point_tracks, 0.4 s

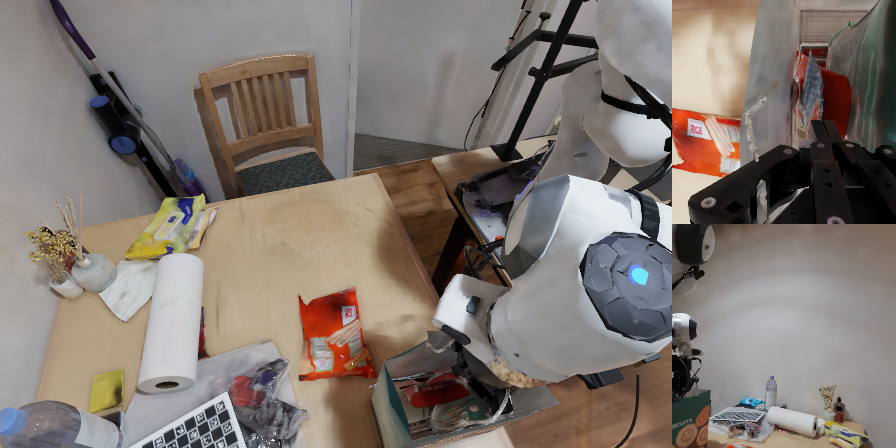R 185 215 522, -3 52 85, 22 84 -50, 3. Camera 788, 0 -64 -77
0: (495.1, 353.0, 0.420)
1: (458.2, 361.7, 0.528)
2: (464.5, 378.1, 0.517)

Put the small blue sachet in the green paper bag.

0: (503.2, 345.6, 0.402)
1: (460.5, 348.7, 0.516)
2: (473.3, 380.9, 0.493)
